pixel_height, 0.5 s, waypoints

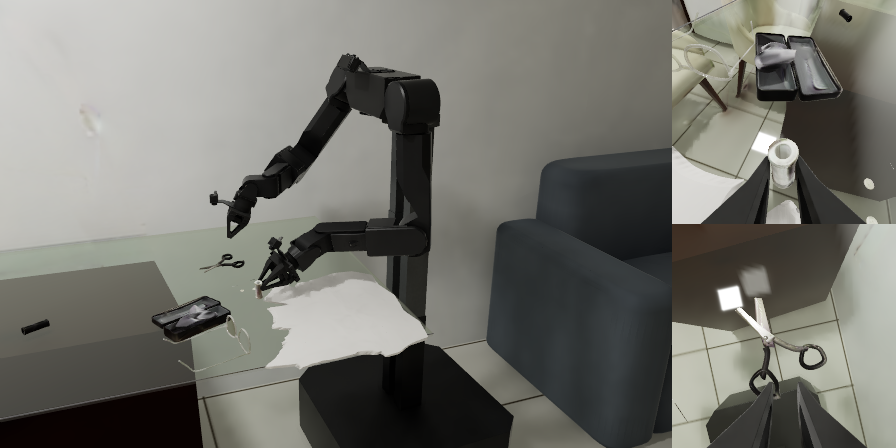R -336 704 1841, -42 91 -5, -12 0 99, 18. L -204 745 1553, -74 46 -49, -61 -13 78, 20. Base. Camera 805, 0 34 94, 100 0 0

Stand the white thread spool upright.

R230234101500500501501 L263289046481510504489 B500500500
